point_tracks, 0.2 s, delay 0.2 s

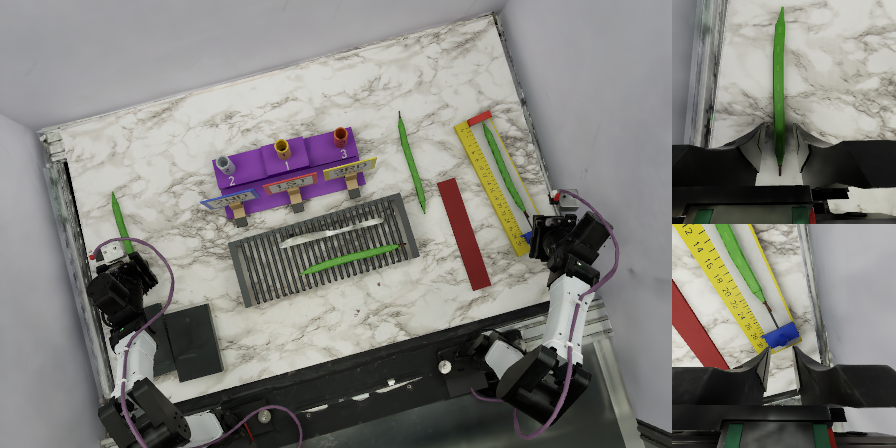R 470 34 1287, 5 -40 91, 100 -1 -6, 36. L -470 97 1322, -29 -63 72, 92 -38 4, 43. Camera 1342, 0 -11 -99
0: (558.7, 263.5, 1.178)
1: (529.8, 238.9, 1.289)
2: (555.1, 238.8, 1.286)
10: (136.8, 303.3, 1.236)
11: (147.2, 260.4, 1.323)
12: (122.0, 270.8, 1.320)

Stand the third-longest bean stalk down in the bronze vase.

0: (563.1, 238.6, 1.128)
1: (530.8, 217.0, 1.240)
2: (557.1, 214.7, 1.236)
10: (136.9, 303.2, 1.236)
11: (147.4, 260.3, 1.323)
12: (121.8, 270.8, 1.320)
